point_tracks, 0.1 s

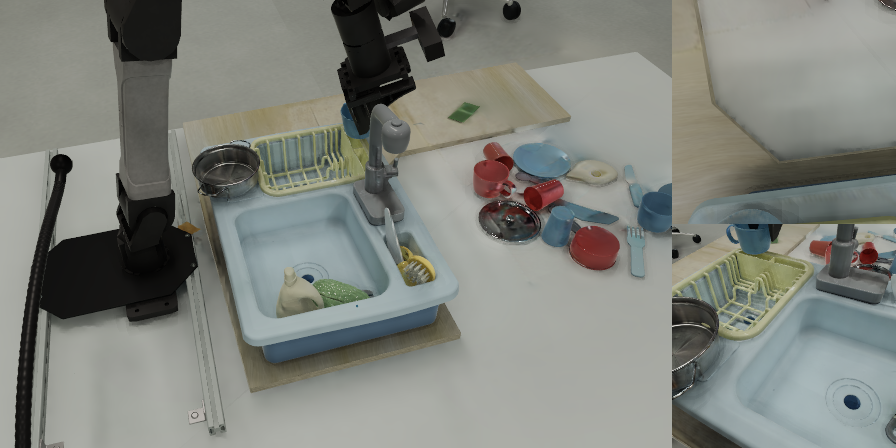R 36 -159 983, 29 60 74, 15 74 -66, 36. Camera 701, 0 -73 -68
0: (336.2, 58.2, 0.894)
1: (356.2, 108.9, 1.002)
2: (362.4, 131.9, 0.965)

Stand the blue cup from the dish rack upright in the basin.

0: (338.2, 62.7, 0.896)
1: (358.4, 112.8, 1.003)
2: (365.1, 135.8, 0.966)
